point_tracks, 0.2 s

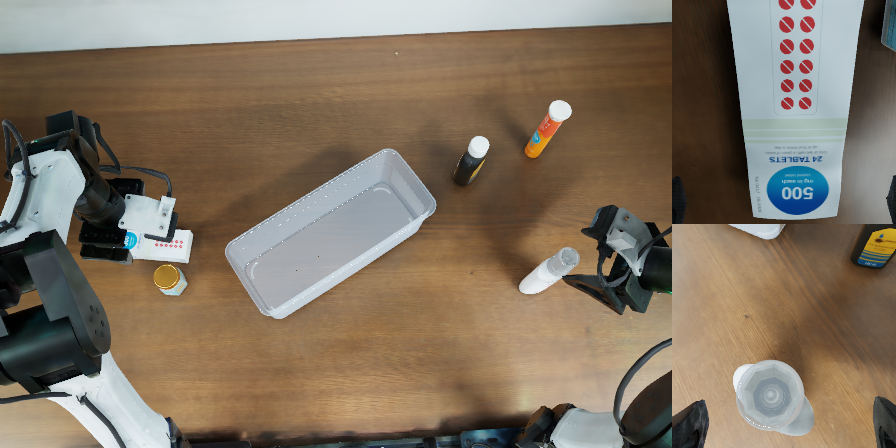R 347 48 782, -58 -7 81, 49 -83 28, 73. L -333 15 900, 4 37 93, -9 93 -37, 92. Camera 893, 0 -36 -93
0: (674.5, 270.2, 0.684)
1: (570.5, 286.8, 0.769)
2: (594.5, 230.8, 0.794)
10: (98.2, 203.3, 0.789)
11: (122.3, 266.4, 0.880)
12: (138.1, 201.9, 0.921)

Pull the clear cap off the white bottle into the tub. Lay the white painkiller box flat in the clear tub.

0: (661.2, 274.3, 0.696)
1: (558.4, 290.1, 0.775)
2: (581.8, 236.2, 0.805)
10: (105.5, 211.2, 0.798)
11: (134.3, 272.9, 0.888)
12: (148.7, 208.9, 0.929)
